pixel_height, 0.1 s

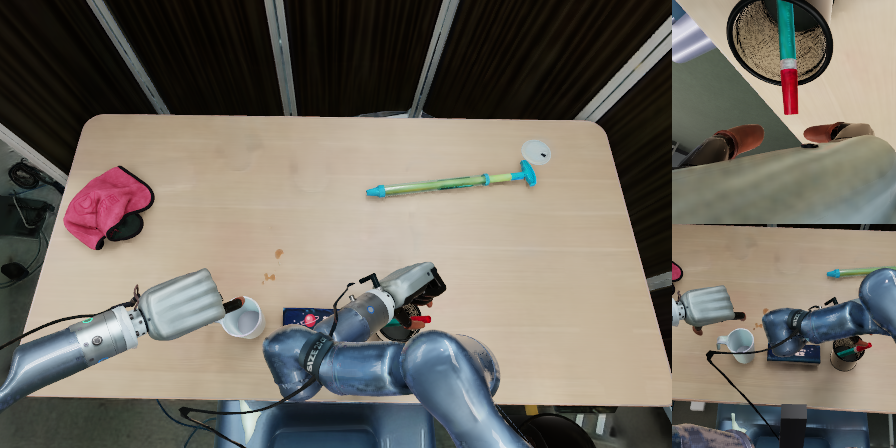R 162 733 112, 39 83 -40, 46 20 86, 33, tips -5 96 117, -16 125 142, -20 84 86, -32 86 70, -46 89 58. L -213 677 107, 0 100 0, 93 0 38, 96, tips 4 71 137, 15 152 141, 21 81 89, 33 83 70, 50 84 62. Camera 892, 0 93 36, 100 0 0

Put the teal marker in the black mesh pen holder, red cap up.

R445298186501501500507t500500499i500500500 L208312215500500500505t500500500i500499500
